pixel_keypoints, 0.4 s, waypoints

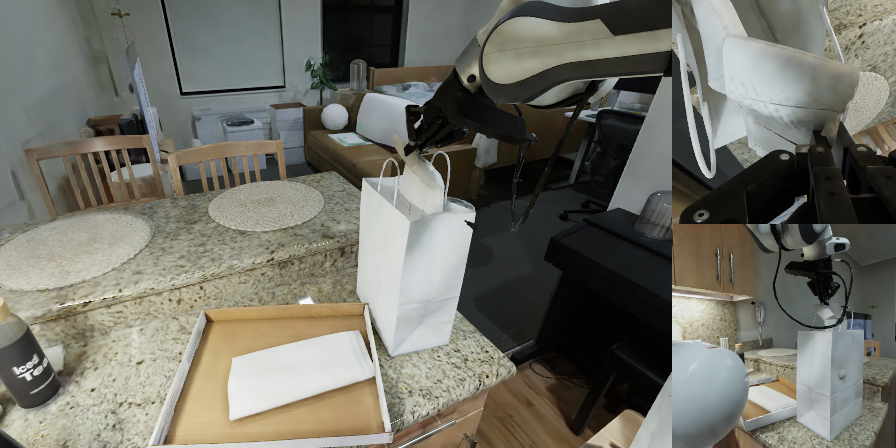R 147 -142 676, -40 48 78, -91 -18 -36, 9. Camera 649, 0 -87 -49

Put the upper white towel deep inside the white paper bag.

R613389553577446542568443547
